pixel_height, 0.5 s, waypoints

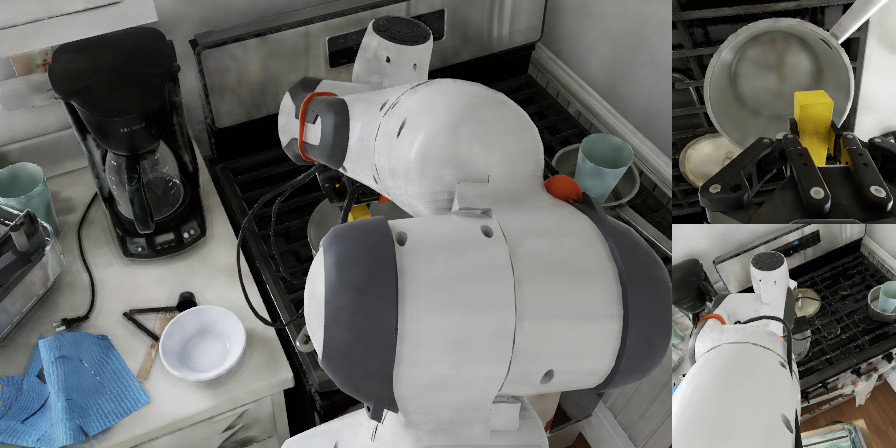R 22 768 705, -14 98 11, -95 -10 -31, 31. Camera 969, -1 76 66, 100 1 0

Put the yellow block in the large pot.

R367204197500499498469
